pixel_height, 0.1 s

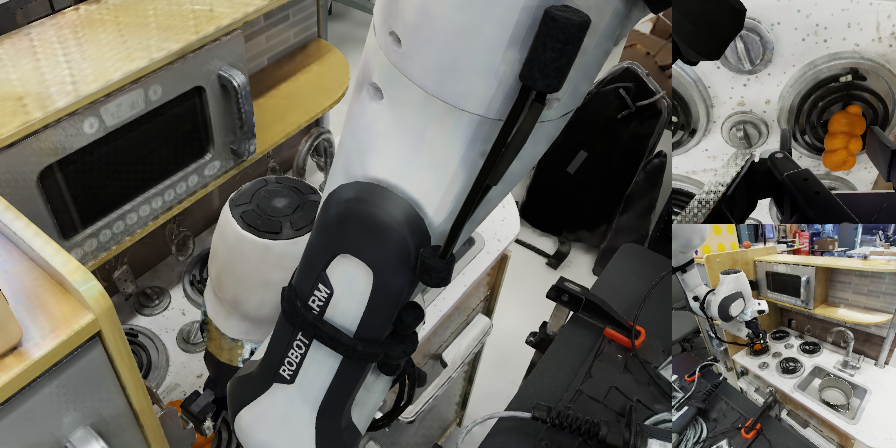R -119 651 374, -22 97 9, -57 -5 -82, 58. Camera 804, 0 70 71, 100 0 0

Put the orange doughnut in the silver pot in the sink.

R216407148506505508501
